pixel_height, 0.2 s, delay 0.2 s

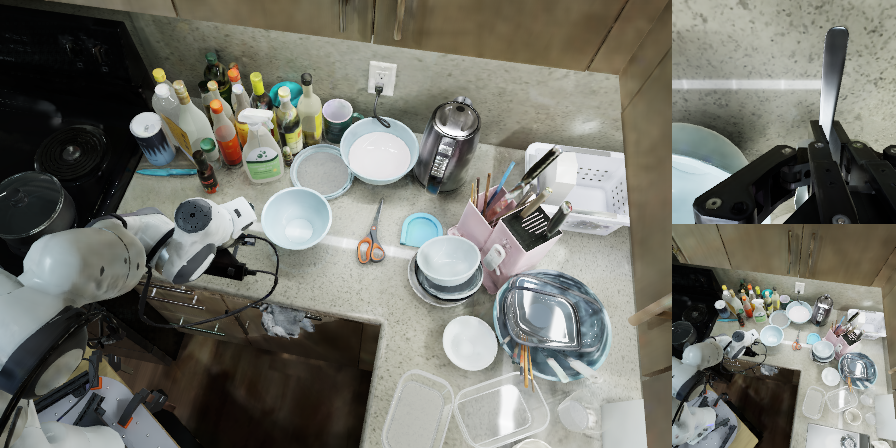R -263 1149 554, 4 96 29, -98 -2 20, 10. Camera 1223, -1 89 46, 100 1 0

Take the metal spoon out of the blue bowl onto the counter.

R242249036501499498490
